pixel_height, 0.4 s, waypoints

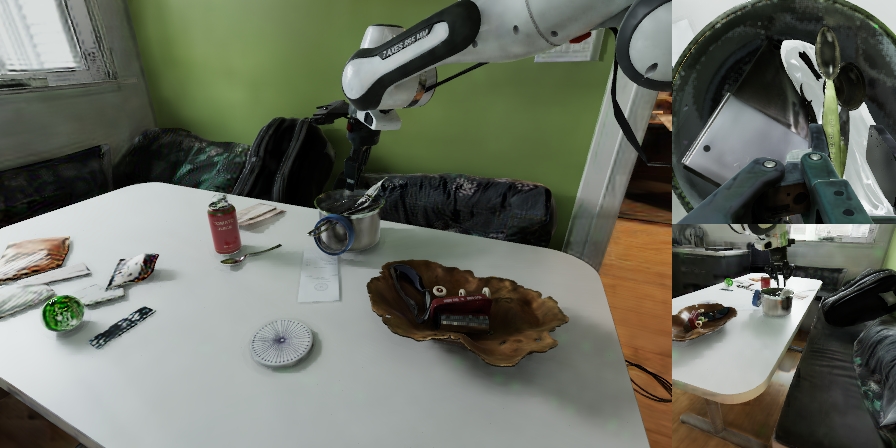R 30 286 826, -20 96 18, 37 -9 93, 28. Camera 430, -2 43 90, 100 4 0

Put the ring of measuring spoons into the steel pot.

R361153223499500497501
